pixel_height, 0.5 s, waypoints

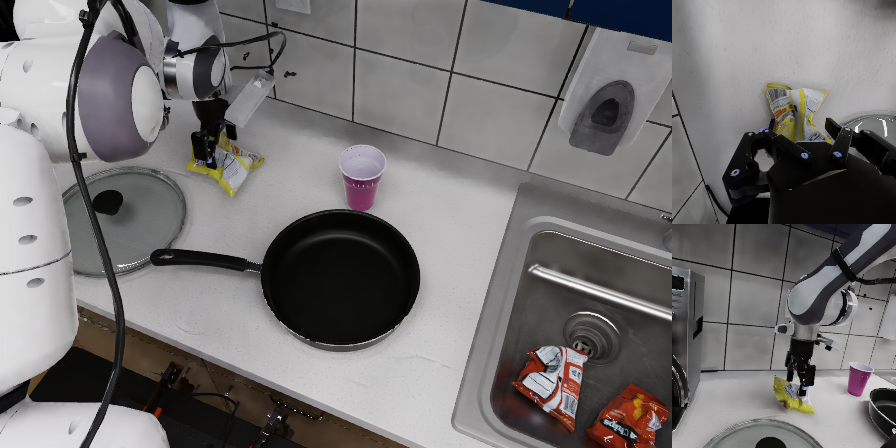R -235 816 796, 0 100 -3, -34 -3 -94, 87. Camera 873, 0 80 60, 100 0 0

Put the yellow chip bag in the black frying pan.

R225157039502502500460
